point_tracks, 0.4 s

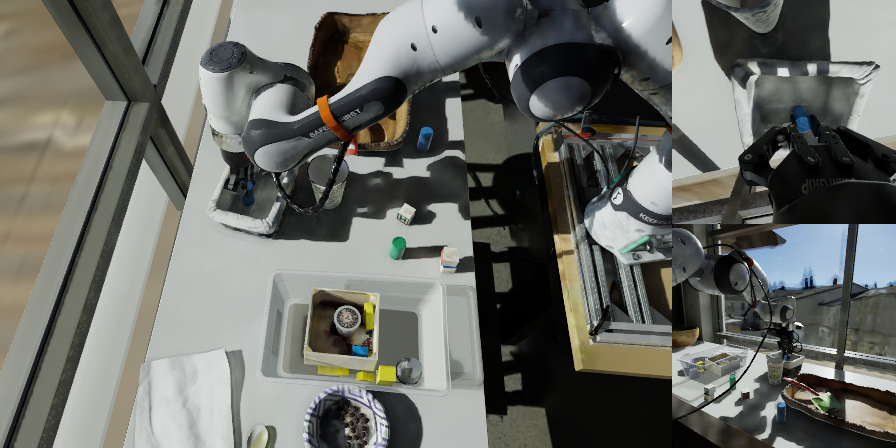R -191 -82 970, -8 48 87, -28 83 -48, 29. Camera 904, 0 -46 -89
0: (240.9, 151.1, 0.865)
1: (251.2, 177.0, 0.982)
2: (242.6, 195.1, 0.958)

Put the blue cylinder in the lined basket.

0: (239.8, 152.7, 0.872)
1: (247.3, 181.4, 0.984)
2: (243.9, 188.9, 0.975)
